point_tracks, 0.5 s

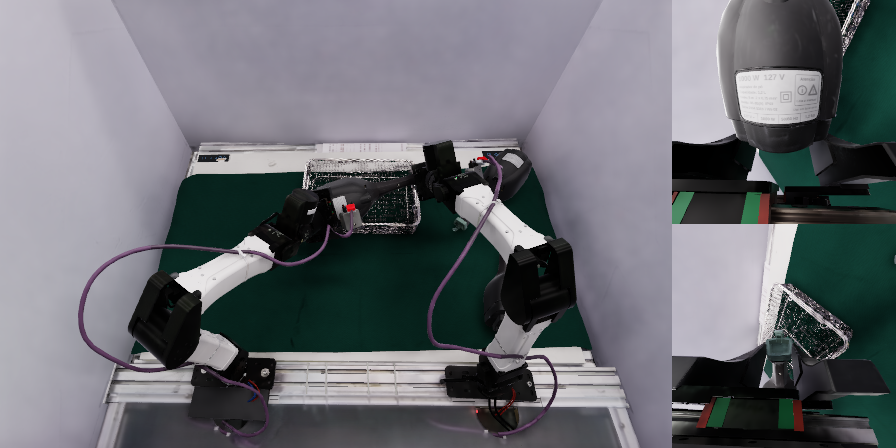R 218 -121 994, 10 -26 96, 28 93 22, 39. L -48 -36 968, 42 -34 84, 27 93 24, 73. Camera 964, -4 -54 -84
0: (423.9, 185.5, 0.878)
1: (415.5, 167.6, 0.987)
2: (420.6, 189.1, 1.000)
10: (293.6, 226.0, 0.867)
11: (322.4, 226.9, 0.979)
12: (312.3, 193.0, 0.957)

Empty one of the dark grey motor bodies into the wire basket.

0: (406.4, 169.1, 0.907)
1: (406.6, 146.5, 1.000)
2: (406.7, 153.5, 1.011)
10: (279.0, 194.0, 0.894)
11: (309.7, 181.7, 0.988)
12: (306.3, 163.6, 0.960)
